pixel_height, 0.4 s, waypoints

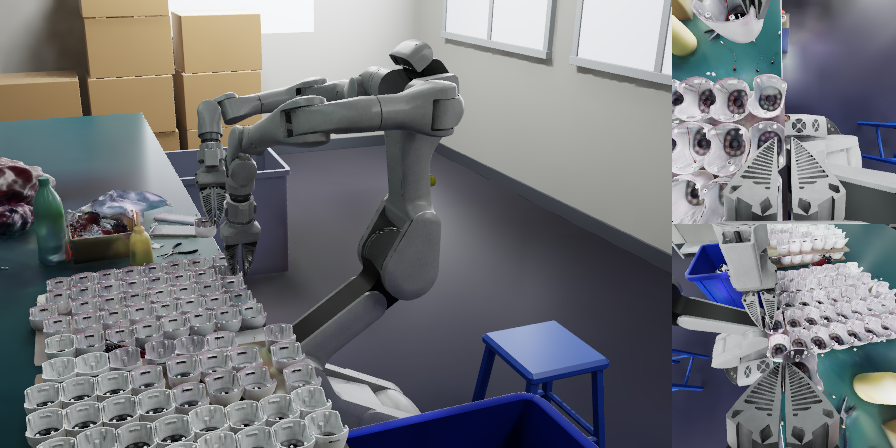R -347 725 1987, 9 84 -54, -99 0 -16, 3. L -263 812 1841, -8 97 23, 94 0 33, 22. Base. Camera 847, 0 34 94, 100 0 0

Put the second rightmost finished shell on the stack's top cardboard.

R215224122500500500497 L239271037500500500502 B500500500
